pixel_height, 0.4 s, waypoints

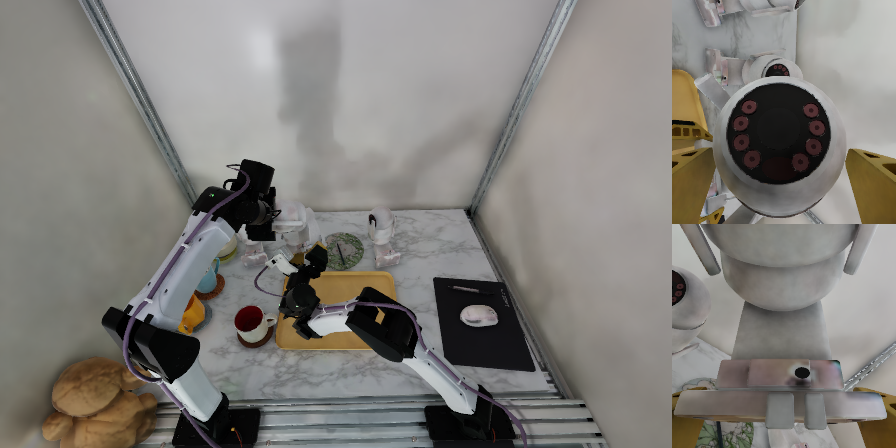R -93 634 514, 23 -15 96, 65 -72 -26, 88. L -193 512 531, -3 74 68, 0 -68 74, 80. Camera 841, -2 72 69, 100 2 0

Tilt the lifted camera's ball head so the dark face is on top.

R310248207500501501459 L270215325498500500460
